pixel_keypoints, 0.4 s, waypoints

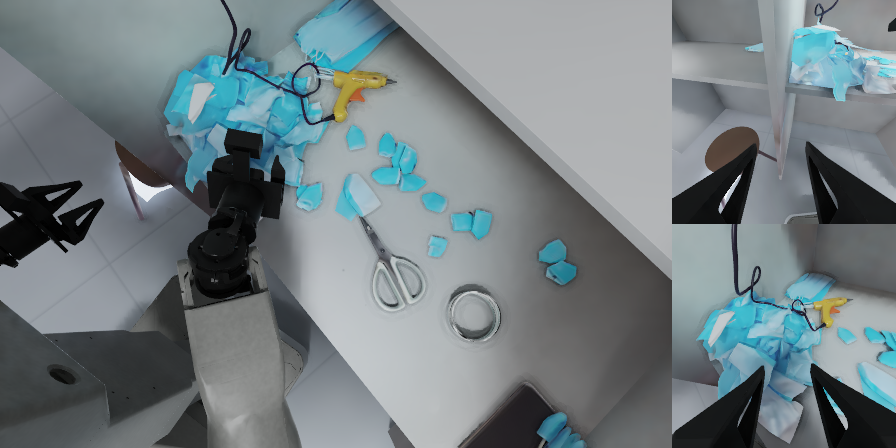R -123 -101 578, 6 -72 69, 98 17 8, 55. L -456 -52 666, 58 -64 51, 79 59 -16, 57. Base. Camera 651, 0 -25 -97

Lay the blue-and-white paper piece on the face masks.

R480482573447415561493406564 L185522500268477499237437500 B500500500
